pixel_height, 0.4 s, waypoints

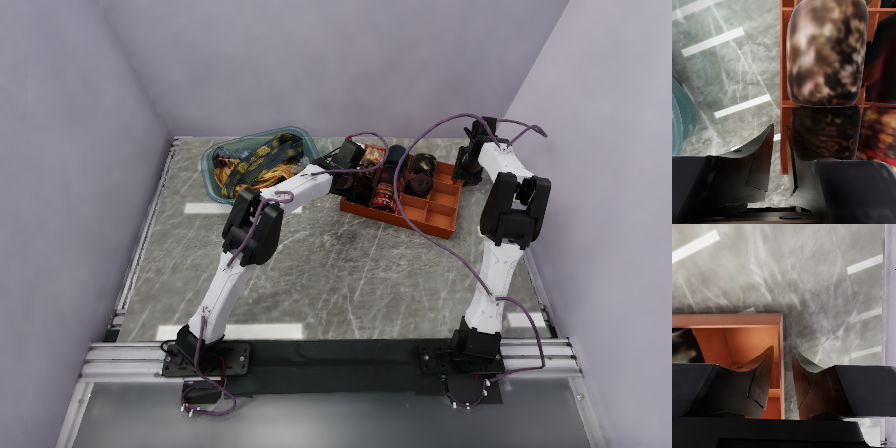R 413 819 652, 15 89 44, 95 -1 -31, 25. L 39 817 605, 17 80 58, 96 1 -29, 16. Camera 858, 1 86 51, 100 -2 0

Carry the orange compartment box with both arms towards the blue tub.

R460179038502500500475 L345190040502501499484
